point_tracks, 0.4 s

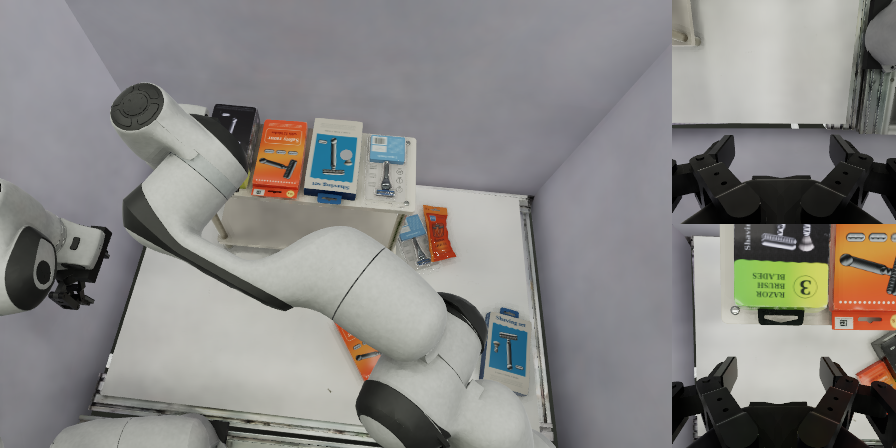R -250 -69 842, -2 23 97, 100 10 0, 75. L -468 105 837, -2 43 90, -9 90 -43, 85. Camera 1177, 2 -43 -90
0: (189.6, 166.9, 0.726)
1: (184.6, 186.6, 0.842)
2: (232.7, 191.2, 0.842)
10: (61.9, 255.5, 0.729)
11: (86.8, 304.1, 0.815)
12: (104.5, 252.9, 0.860)

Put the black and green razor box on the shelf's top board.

0: (193.5, 172.5, 0.719)
1: (189.2, 191.3, 0.837)
2: (237.3, 196.2, 0.835)
10: (62.0, 255.6, 0.729)
11: (86.8, 304.2, 0.815)
12: (104.6, 252.9, 0.860)
